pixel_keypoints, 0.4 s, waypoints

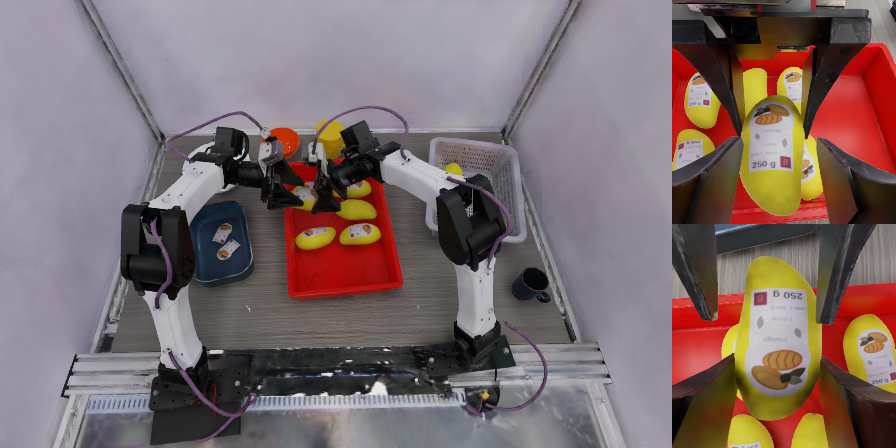R -53 -63 952, -85 33 41, -5 -82 56, 56. L -88 -80 915, 97 11 20, 3 81 -58, 58. Camera 923, 0 -52 -85

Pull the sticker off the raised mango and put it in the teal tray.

R520436500479471512479455488 L414441504463470508463430511
